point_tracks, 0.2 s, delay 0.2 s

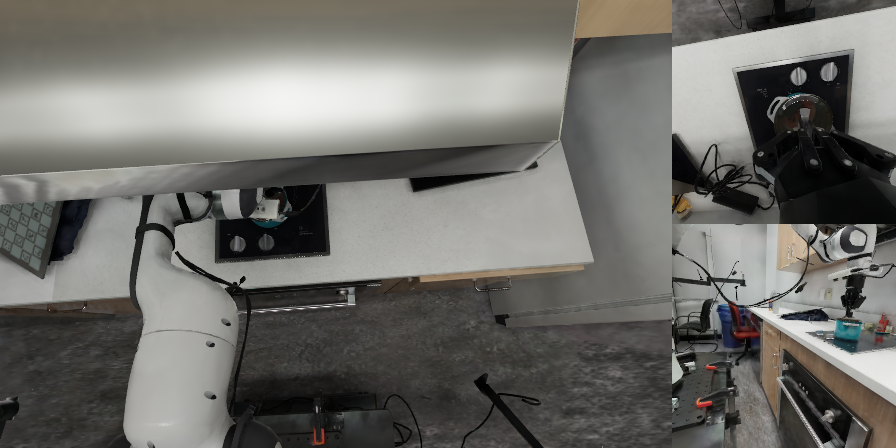R -180 -63 886, 0 28 96, -100 -6 2, 11. Camera 953, 0 -27 -96
0: (250.4, 177.7, 0.771)
1: (268.1, 198.2, 0.886)
2: (255.3, 197.4, 0.886)

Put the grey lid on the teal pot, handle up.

0: (251.3, 176.9, 0.772)
1: (266.3, 197.0, 0.887)
2: (258.1, 196.5, 0.887)
